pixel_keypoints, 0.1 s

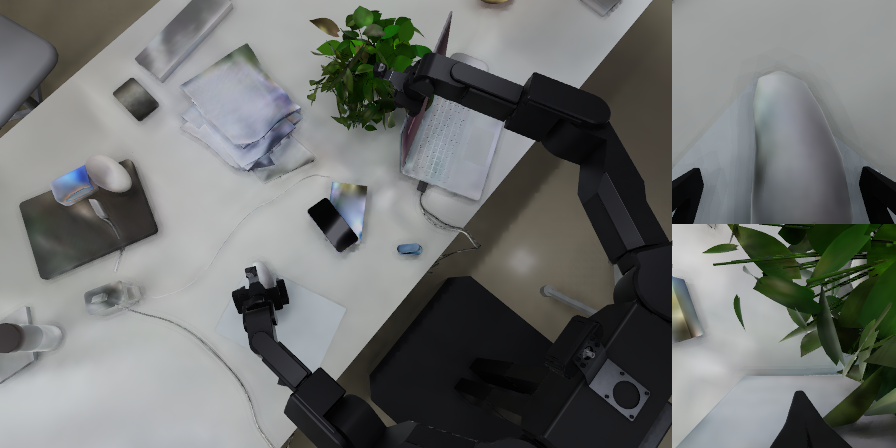R 156 -297 1106, -26 14 96, 37 -90 23, 0. L -202 167 1204, -14 -36 92, 97 -23 6, 89. Camera 1244, 0 -25 -97

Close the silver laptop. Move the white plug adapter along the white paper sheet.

R598299492574336493577325493 L427623508449582507407597508
